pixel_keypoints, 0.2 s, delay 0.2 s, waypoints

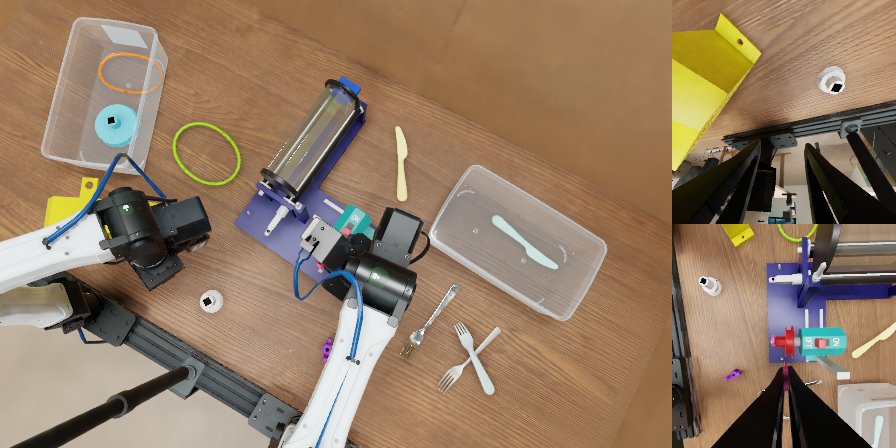R 5 66 758, -29 -5 96, 58 -81 13, 5. L -326 82 809, -22 36 90, 64 75 -15, 44. Camera 959, 0 -16 -99

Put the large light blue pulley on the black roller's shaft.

R527573500500564501506550500 L277513464311560477288517475
